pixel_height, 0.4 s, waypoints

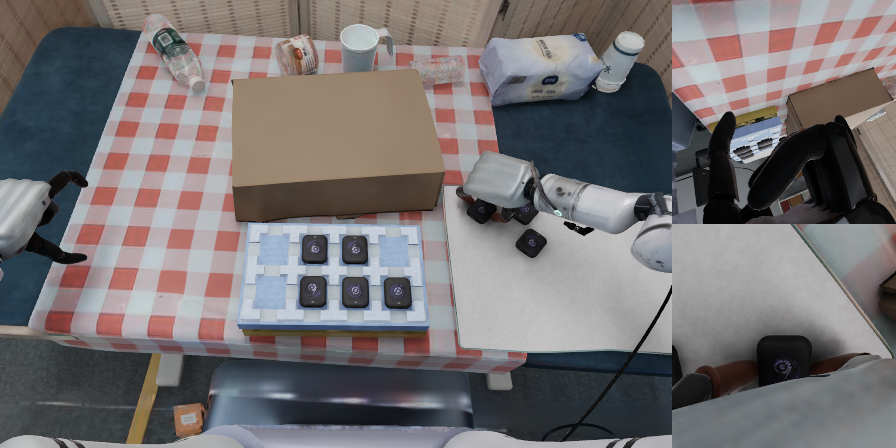R 284 707 445, 0 100 0, -73 0 69, 39, tips -5 90 127, -14 122 156, -17 76 90, -33 82 79, -47 83 64. L -364 591 341, 66 68 31, -8 -34 94, 98, tips 32 70 140, 41 157 143, 33 86 79, 49 84 69, 60 88 52. Camera 723, 2 87 50, 100 -2 0

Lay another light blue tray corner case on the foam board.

R483207016500500500515t500498503i500503501
